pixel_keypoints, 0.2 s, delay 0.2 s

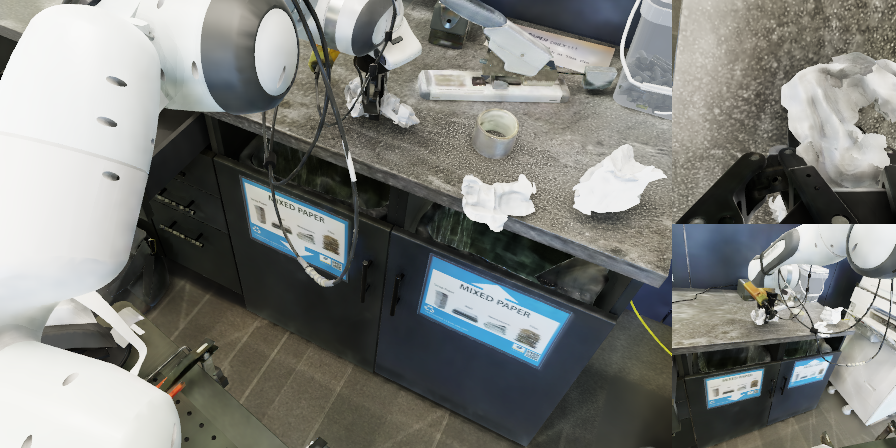R 80 -228 1093, 7 52 85, 24 -84 49, 44. Camera 726, 0 -65 -76

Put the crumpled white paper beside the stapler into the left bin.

R532206396530297413533283397
